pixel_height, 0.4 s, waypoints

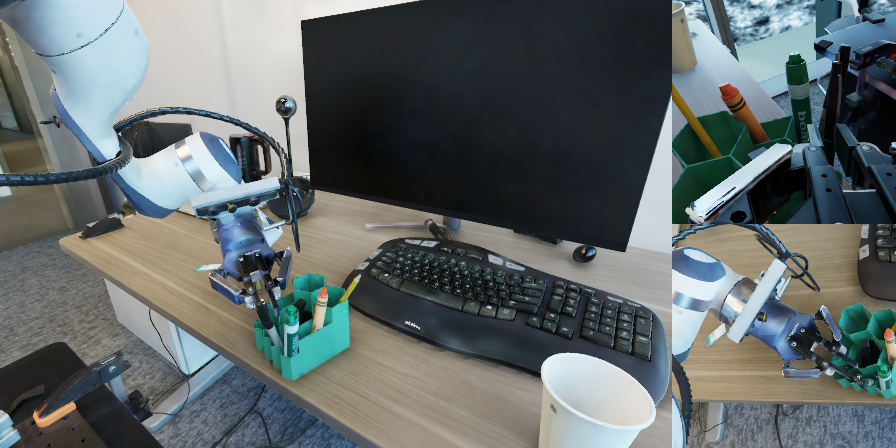R -110 304 427, 41 36 -84, -91 8 -41, 17. Camera 388, -2 38 92, 100 4 0

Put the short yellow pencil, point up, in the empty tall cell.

R252253128523502512499
